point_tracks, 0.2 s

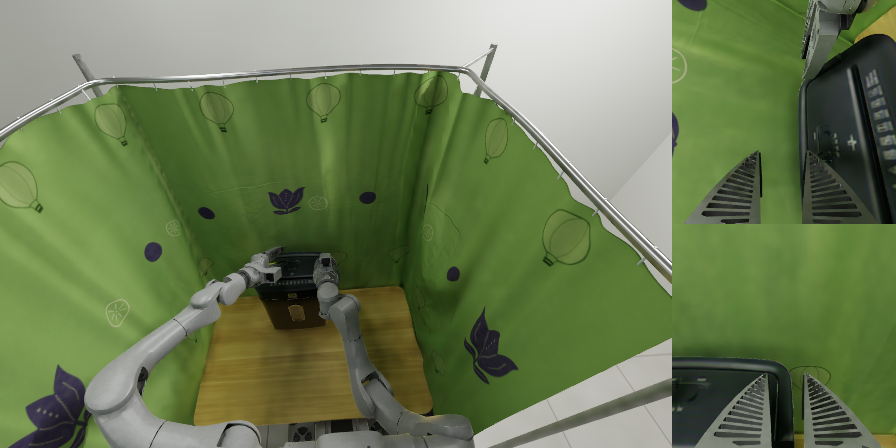R -45 153 1238, -7 -28 96, 100 -7 5, 38. L -217 128 1185, 39 -24 89, 4 97 25, 51. Camera 1428, -1 -69 -72
0: (326.4, 272.3, 1.123)
1: (318.5, 260.5, 1.236)
2: (332.2, 259.5, 1.239)
10: (264.9, 266.4, 1.078)
11: (283.4, 263.6, 1.193)
12: (281.9, 247.2, 1.176)

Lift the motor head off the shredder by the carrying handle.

0: (325.8, 270.7, 1.125)
1: (318.0, 259.2, 1.239)
2: (331.9, 258.3, 1.242)
10: (264.7, 266.8, 1.079)
11: (283.3, 264.2, 1.194)
12: (281.7, 247.6, 1.177)
